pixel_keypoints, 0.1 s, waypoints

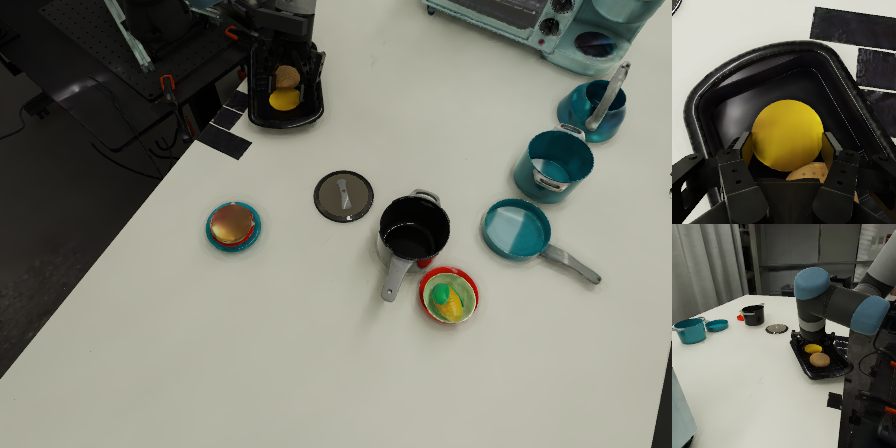R -101 -279 933, -16 81 57, -94 -29 16, 59. Camera 730, -1 -45 -89

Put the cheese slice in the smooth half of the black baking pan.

R458211499474309498431292501
